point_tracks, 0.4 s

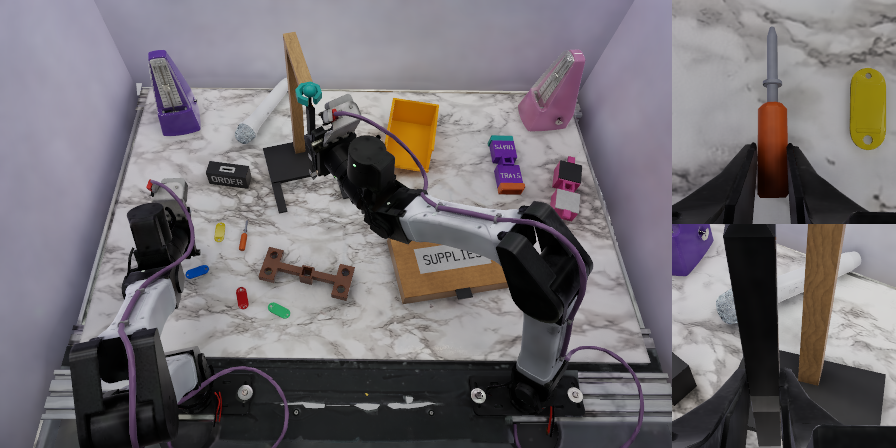R -44 -165 910, -53 -73 44, 85 -45 27, 12. L -306 16 991, -6 -46 88, 100 -4 4, 13. Camera 936, 1 -50 -87
0: (347.0, 180.0, 0.858)
1: (305.3, 139.2, 0.906)
2: (320.0, 132.3, 0.915)
10: (171.7, 263.6, 0.885)
11: (193.8, 231.6, 0.992)
12: (177.7, 232.3, 0.990)

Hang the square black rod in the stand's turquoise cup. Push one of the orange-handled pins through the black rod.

0: (344.9, 181.2, 0.864)
1: (306.3, 139.8, 0.915)
2: (315.5, 135.5, 0.921)
10: (171.8, 263.6, 0.885)
11: (190.8, 231.8, 0.992)
12: (180.8, 232.2, 0.991)
